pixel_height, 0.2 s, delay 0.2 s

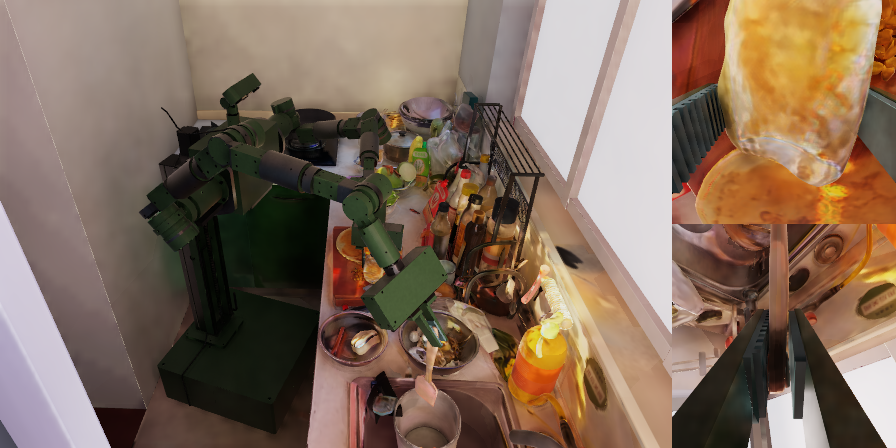R 183 683 632, 52 79 -31, 70 -18 69, 9. L 126 1001 1236, 0 100 1, -98 -1 19, 70. Camera 1052, 0 56 83, 100 0 0

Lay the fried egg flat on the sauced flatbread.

R439352323500500499491 L376263058500500500491
